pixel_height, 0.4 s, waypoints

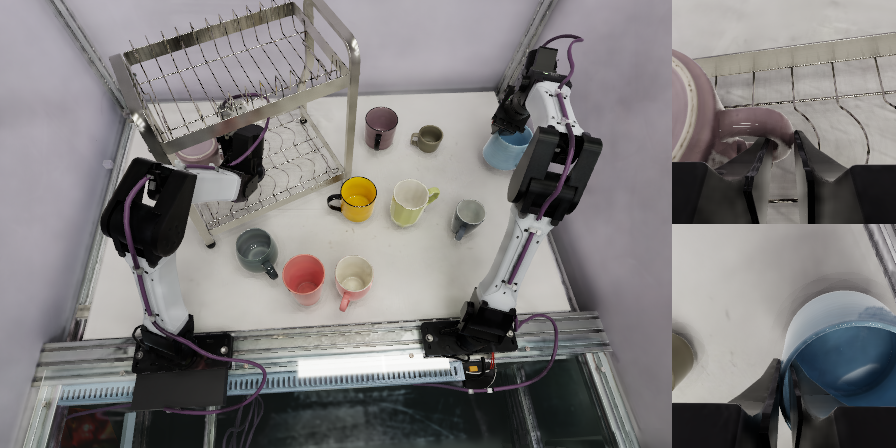R 424 748 683, 12 85 51, 88 14 -45, 7. L -265 762 633, -45 30 84, 89 15 43, 15. Camera 857, 0 88 47, 100 0 0

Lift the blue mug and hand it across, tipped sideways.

R500125123503500499493 L235138108508507494485
